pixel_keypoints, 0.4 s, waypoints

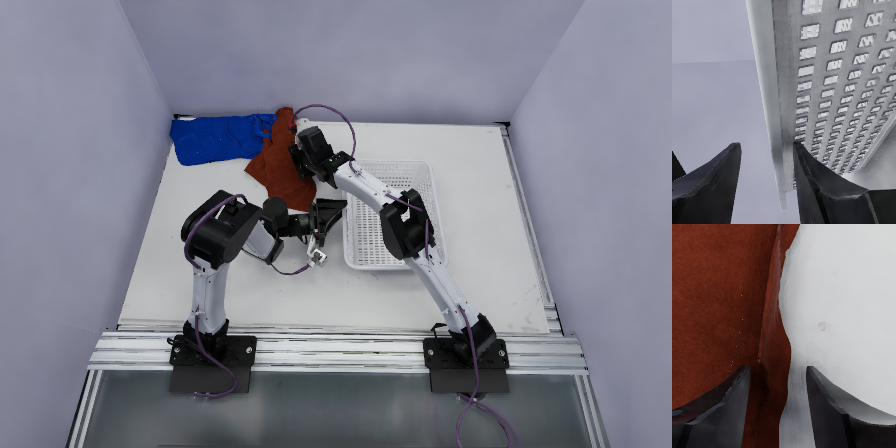R -92 -182 1138, -38 -33 86, 88 -43 23, 41. L 18 -38 978, 99 -8 10, -5 43 90, 36. Camera 961, 2 -45 -89

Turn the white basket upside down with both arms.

R485429513464423514479414513 L462484506506485504508472512
